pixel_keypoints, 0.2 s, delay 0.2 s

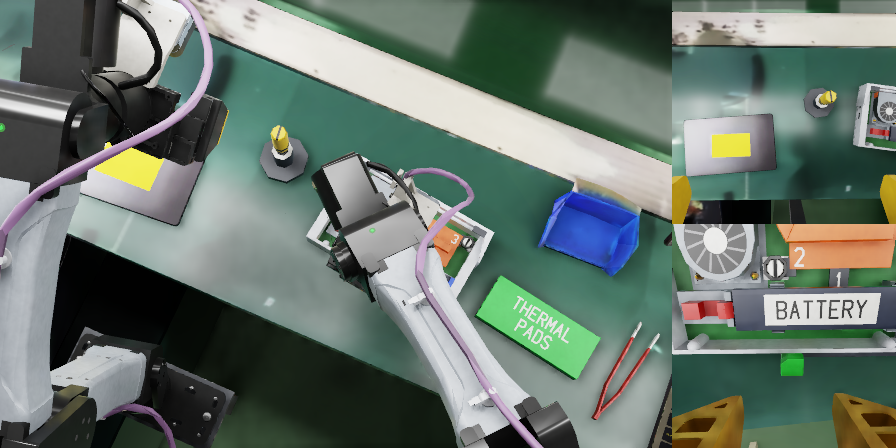R 47 53 984, 4 14 99, 86 51 -10, 41. L -171 -124 796, 20 -23 95, 92 38 -10, 93. Camera 1064, 0 -24 -97

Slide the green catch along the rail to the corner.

R537558511517558509556594508
